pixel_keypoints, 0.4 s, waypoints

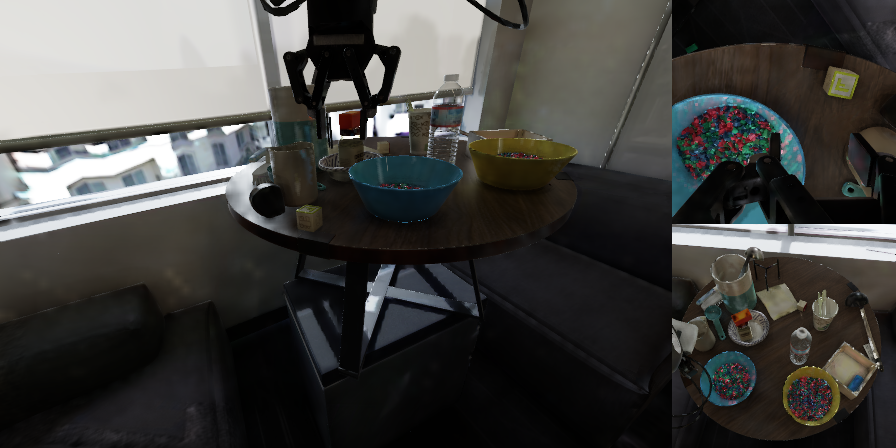R 8 -124 365, 3 88 47, -97 -9 23, 51. Camera 202, -6 -88 -47

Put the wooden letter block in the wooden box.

R460218506497378490447376517
